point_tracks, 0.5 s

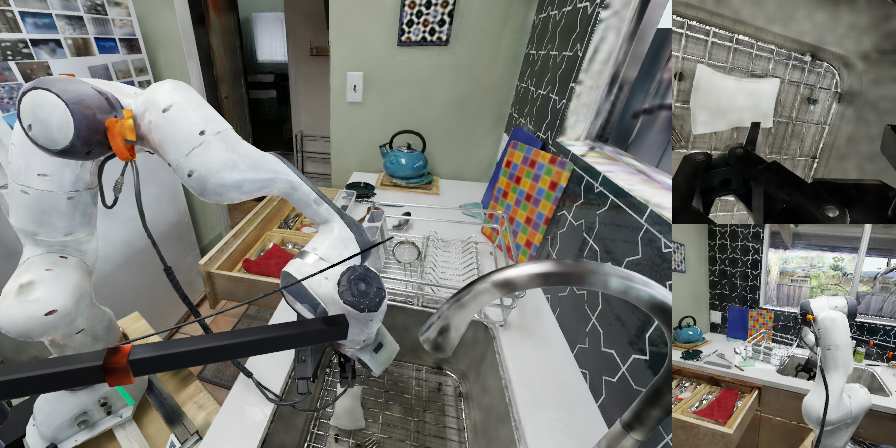R 17 297 712, -5 60 80, -2 -80 60, 88. Camera 796, 0 -87 -49
0: (348.1, 338.5, 0.616)
1: (344.4, 381.2, 0.679)
2: (342.9, 331.3, 0.744)

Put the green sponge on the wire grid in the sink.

0: (335.1, 260.3, 0.597)
1: (315.5, 313.2, 0.646)
2: (326.6, 271.3, 0.720)
